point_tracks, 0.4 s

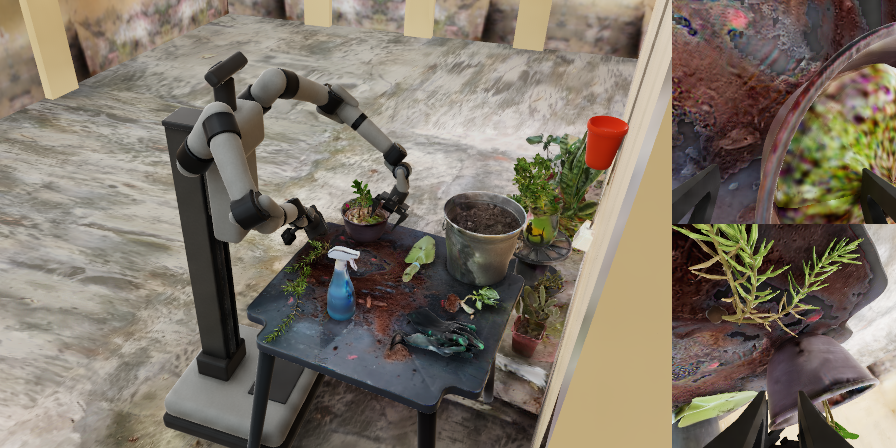R -42 25 2046, 38 35 86, -40 -77 50, 19. L 159 -7 2166, -46 82 35, -84 -52 13, 81. Camera 1299, 0 -83 -56
0: (307.6, 218.3, 1.944)
1: (325.5, 236.3, 2.037)
2: (320.8, 227.0, 2.056)
10: (399.8, 192.7, 2.124)
11: (370.0, 214.4, 2.173)
12: (395.2, 229.8, 2.159)

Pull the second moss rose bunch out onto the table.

0: (315.5, 193.8, 2.014)
1: (338.3, 214.5, 2.087)
2: (336.4, 204.9, 2.111)
10: (398.2, 194.9, 2.130)
11: (368.5, 216.2, 2.179)
12: (393.3, 231.6, 2.167)
